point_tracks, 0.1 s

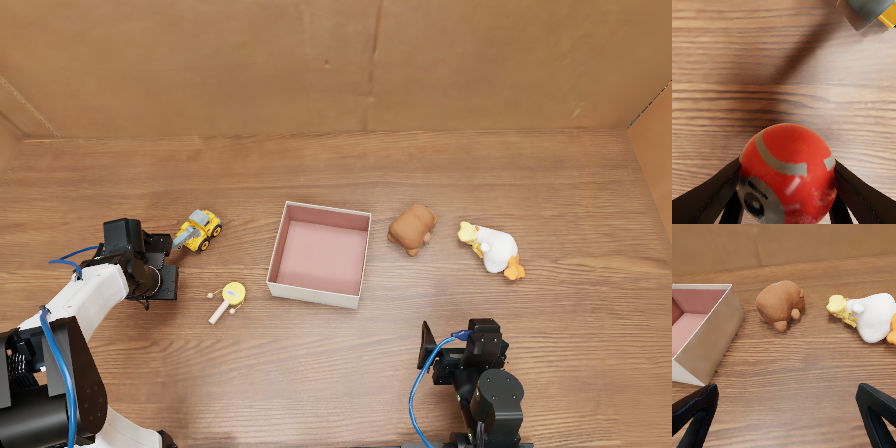R 205 184 750, -8 -62 78, 99 1 11, 93. L -367 132 904, -6 22 97, 100 0 6, 48. Camera 903, 0 -44 -90
0: (474.5, 391.3, 0.657)
1: (420.9, 328.7, 0.745)
2: (482.7, 327.7, 0.756)
10: (141.9, 280.8, 0.787)
11: (179.8, 285.9, 0.906)
12: (146.9, 286.1, 0.901)

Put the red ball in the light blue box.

0: (474.5, 391.3, 0.657)
1: (420.9, 328.7, 0.744)
2: (482.7, 327.6, 0.756)
10: (140.5, 279.4, 0.782)
11: (177.5, 283.8, 0.902)
12: (147.0, 283.9, 0.898)
